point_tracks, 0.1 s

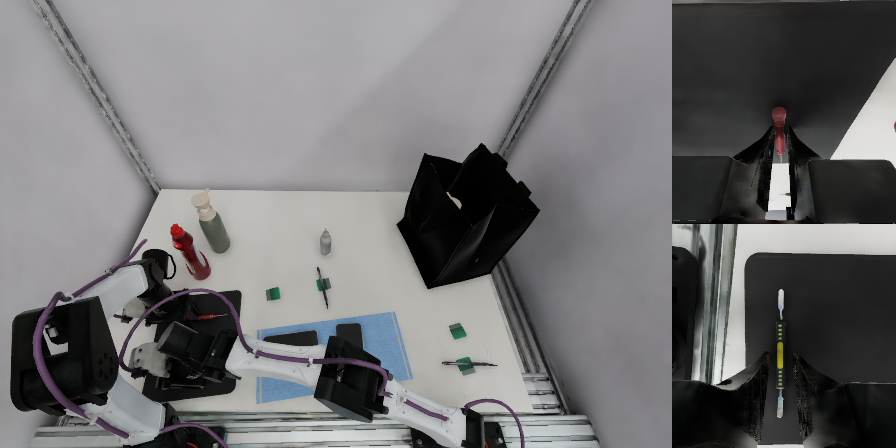R -352 362 740, -71 50 49, -13 -78 61, 24. L -379 250 843, -2 61 79, -13 -79 61, 10. Camera 842, 2 -62 -79
0: (212.5, 363.6, 0.681)
1: (184.4, 388.6, 0.727)
2: (187.3, 368.2, 0.754)
10: (177.0, 298.5, 0.748)
11: (194.6, 312.4, 0.852)
12: (193.0, 323.1, 0.834)

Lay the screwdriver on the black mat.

0: (211.9, 363.3, 0.680)
1: (183.4, 388.6, 0.725)
2: (186.4, 368.1, 0.752)
10: (177.1, 298.6, 0.748)
11: (194.4, 314.2, 0.849)
12: (193.3, 321.4, 0.837)
